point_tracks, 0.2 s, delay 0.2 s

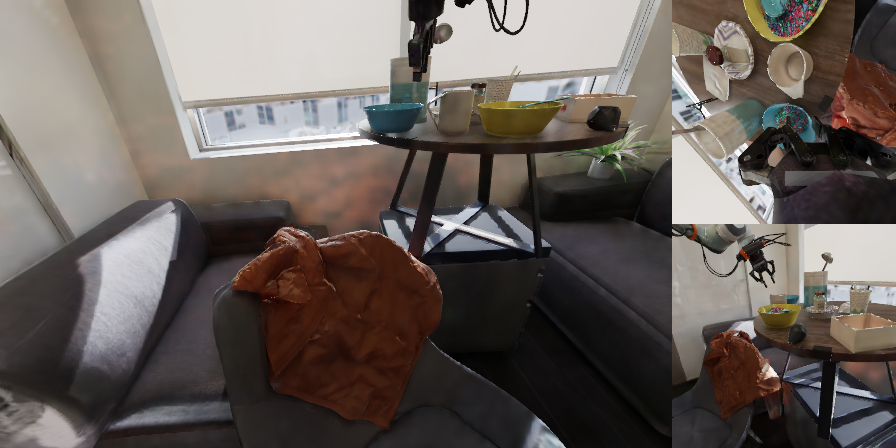R 206 -371 661, 17 60 78, -44 75 -48, 39. Camera 148, -6 -88 -47
0: (424.6, 12.8, 0.567)
1: (423.8, 66.6, 0.675)
2: (416.7, 78.2, 0.647)

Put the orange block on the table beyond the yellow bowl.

0: (495.5, 9.2, 0.560)
1: (492.2, 64.9, 0.658)
2: (475.9, 75.4, 0.643)
